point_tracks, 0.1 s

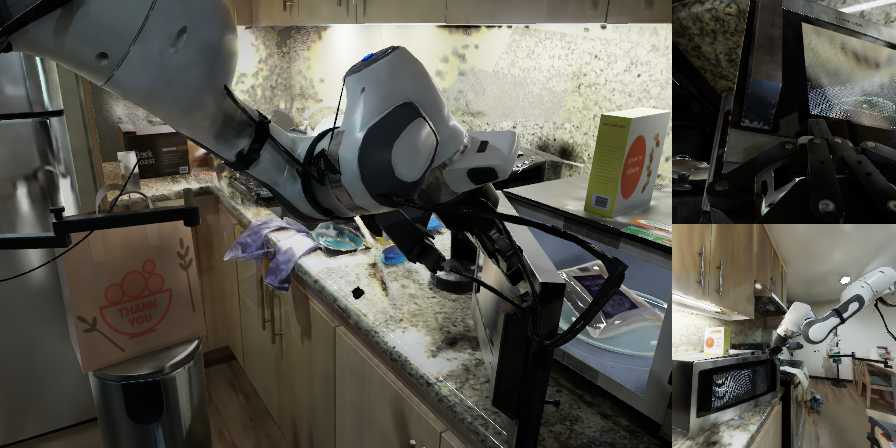R 236 67 698, 58 70 41, -22 -35 91, 0. Camera 573, 0 -94 -35
0: (470.8, 209.5, 0.649)
1: (518.0, 277.6, 0.689)
2: (509.9, 270.9, 0.707)

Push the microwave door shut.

0: (543.6, 214.8, 0.648)
1: (587.1, 274.6, 0.697)
2: (575.7, 268.5, 0.715)
